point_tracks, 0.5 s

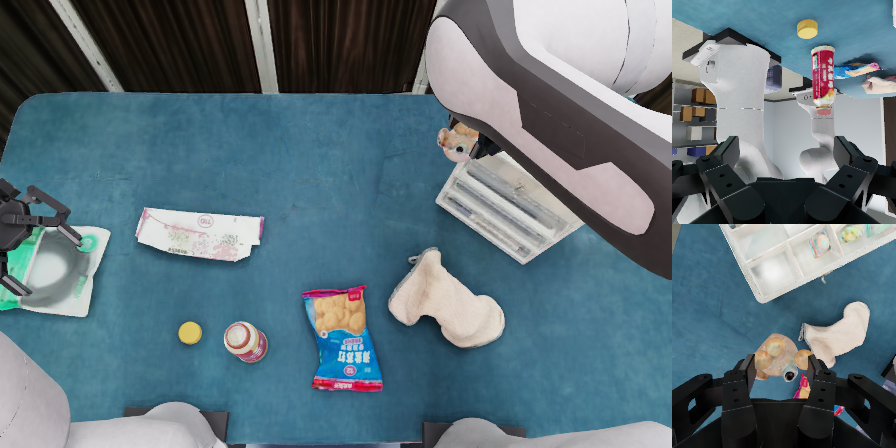R 176 -120 610, -1 39 92, 44 83 -35, 45. L -402 60 652, 73 67 13, 61 -73 30, 85. Camera 854, 3 -35 -94
0: (499.0, 69.8, 0.499)
1: (456.0, 114.8, 0.621)
2: (482.4, 151.9, 0.599)
10: (-18.6, 209.3, 0.636)
11: (80.8, 239.0, 0.668)
12: (21.7, 295.1, 0.636)

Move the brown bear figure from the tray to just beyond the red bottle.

0: (379.0, 122.6, 0.486)
1: (353.7, 166.3, 0.603)
2: (389.6, 185.4, 0.592)
10: (-18.8, 209.3, 0.636)
11: (80.8, 238.9, 0.667)
12: (21.6, 295.2, 0.636)
